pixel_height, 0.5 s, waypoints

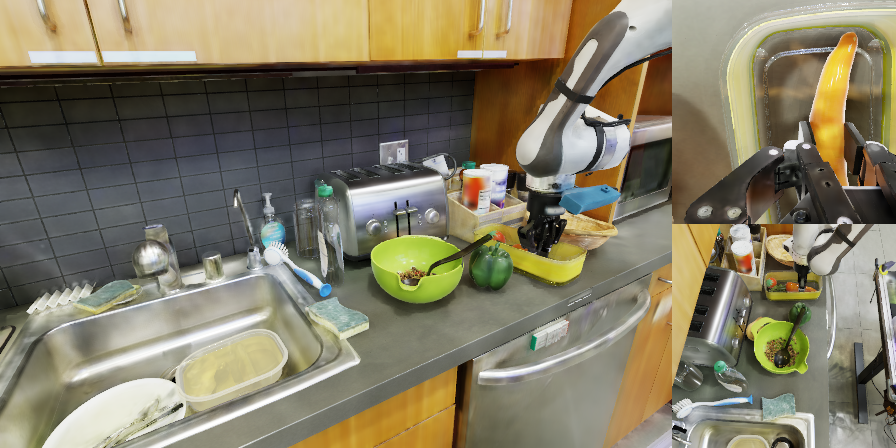R 444 376 717, 0 100 0, -90 0 -43, 26. Camera 403, -2 34 94, 100 6 0

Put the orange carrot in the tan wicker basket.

R547216134500500500474
